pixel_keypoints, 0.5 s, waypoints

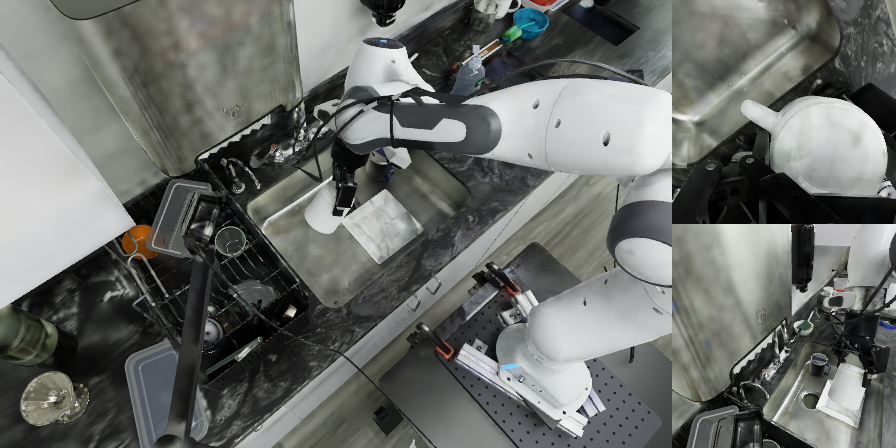R 0 -49 936, -22 71 67, 8 70 -71, 75. Camera 1204, 0 -45 -89

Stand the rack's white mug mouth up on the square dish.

R557410705528453655540475705
